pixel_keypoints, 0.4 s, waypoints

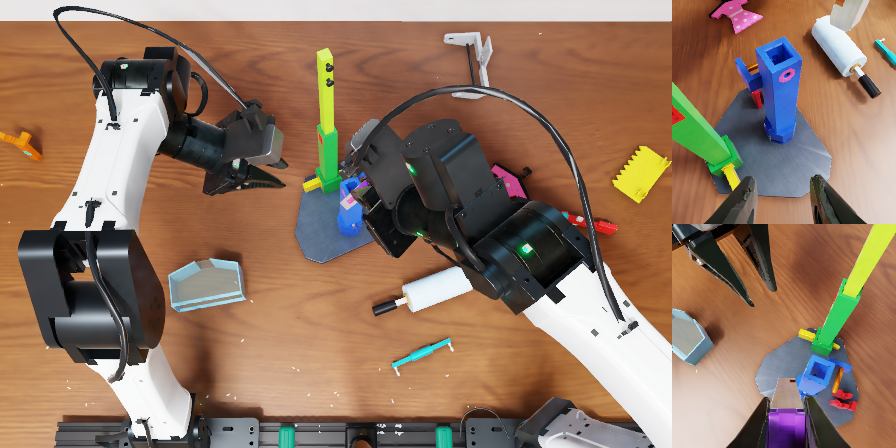R 34 -38 672, -53 -22 82, 67 -70 25, 14. L -81 -68 776, 78 28 56, -10 94 -33, 25. Camera 909, 0 -33 -94

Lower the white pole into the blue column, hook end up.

R562416495515409521530398514 L362379502440445502444405500
